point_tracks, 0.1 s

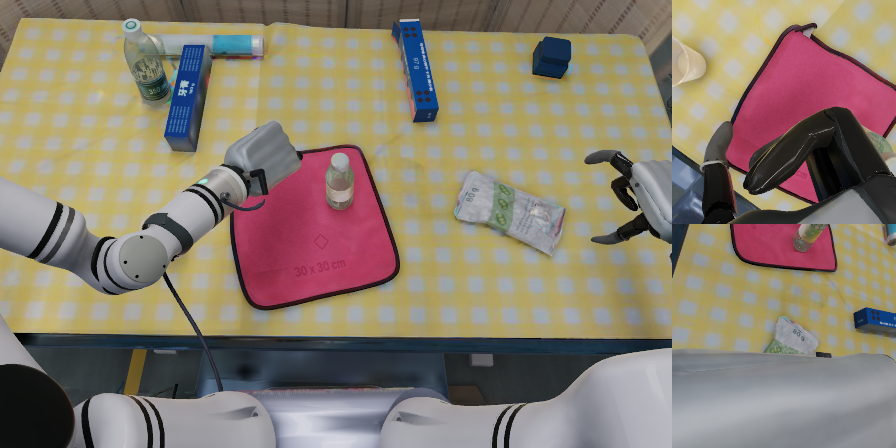R 382 -34 714, -59 5 80, -8 -100 1, 104, tips -18 68 140, -23 160 135, -30 87 92, -42 91 72, -59 88 68. L -122 -78 781, -18 24 95, 75 -59 29, 96, tips 11 67 138, 22 153 139, 32 81 94, 39 80 74, 53 87 60. Camera 855, 4 -40 -92
0: (693.1, 192.4, 0.618)
1: (599.9, 243.1, 0.714)
2: (593.1, 158.9, 0.715)
3: (-0.018, 0.068, 0.140)
4: (-0.023, 0.160, 0.135)
5: (-0.030, 0.087, 0.092)
6: (-0.042, 0.091, 0.072)
7: (-0.059, 0.088, 0.068)
10: (262.5, 146.2, 0.667)
11: (288.1, 155.6, 0.798)
12: (230.5, 196.6, 0.764)
13: (0.011, 0.067, 0.138)
14: (0.022, 0.153, 0.139)
15: (0.032, 0.081, 0.094)
16: (0.039, 0.080, 0.074)
17: (0.053, 0.087, 0.060)

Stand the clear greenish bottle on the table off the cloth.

10: (290.3, 138.4, 0.669)
11: (313.0, 148.1, 0.801)
12: (253.8, 190.7, 0.766)
13: (0.011, 0.068, 0.138)
